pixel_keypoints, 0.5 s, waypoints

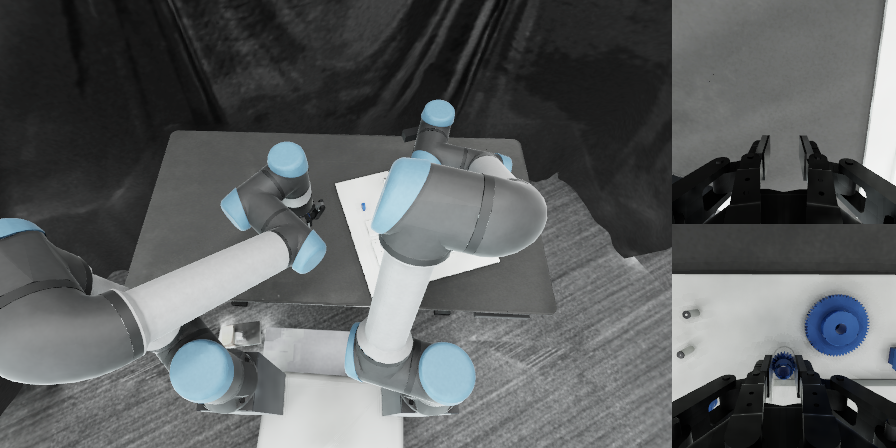R 252 -135 1186, 2 45 89, 96 -24 10, 20. L -91 1 1022, 2 45 89, 96 -25 11, 27. Camera 1046, -2 -46 -89

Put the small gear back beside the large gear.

R588404511578439511584437509 L461466500475496500456505500
